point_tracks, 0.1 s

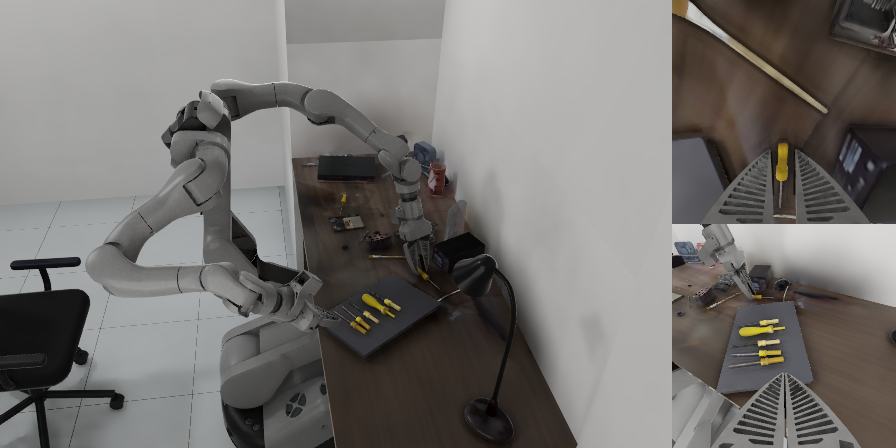R -1 254 1572, 60 31 74, 59 45 -67, 0. L 274 145 1945, 19 94 29, 84 -31 45, 26. Camera 1239, 0 -83 -56
0: (306.6, 311.8, 1.483)
1: (333.5, 318.6, 1.579)
2: (338.0, 322.9, 1.565)
10: (414.7, 234.1, 1.909)
11: (425.6, 266.1, 1.955)
12: (414.5, 270.9, 1.934)

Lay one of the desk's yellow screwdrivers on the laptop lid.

0: (306.7, 311.7, 1.484)
1: (333.5, 318.6, 1.579)
2: (338.0, 322.8, 1.566)
10: (414.5, 234.3, 1.908)
11: (425.5, 266.4, 1.954)
12: (414.3, 271.2, 1.933)
